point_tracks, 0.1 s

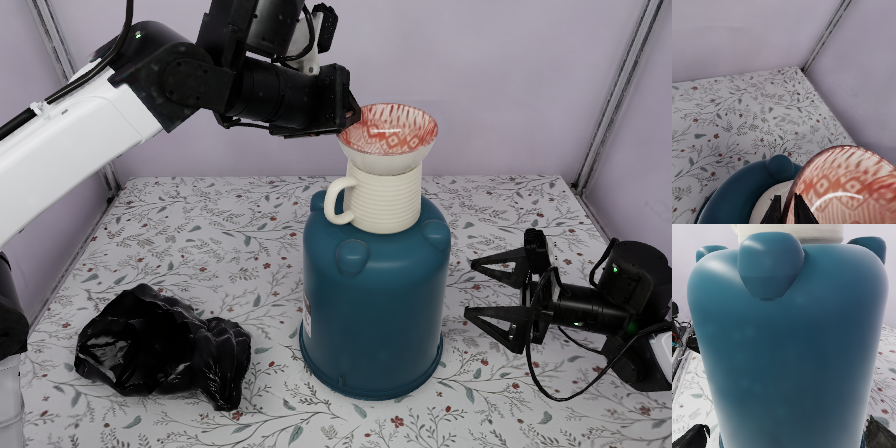R 197 90 628, -95 -16 28, 32 -60 74, 94. L 17 -136 557, 62 -4 78, 79 4 -62, 8. Camera 651, -1 -77 -64
0: (571.6, 306.8, 0.595)
1: (473.7, 319.5, 0.586)
2: (480.7, 261.6, 0.670)
10: (280.2, 96.4, 0.463)
11: (359.1, 112.3, 0.549)
12: (340.8, 114.9, 0.566)

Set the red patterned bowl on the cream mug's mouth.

0: (571.6, 306.9, 0.595)
1: (473.7, 319.6, 0.586)
2: (480.7, 261.7, 0.670)
10: (280.2, 96.4, 0.463)
11: (356.4, 112.6, 0.551)
12: (343.3, 114.5, 0.563)
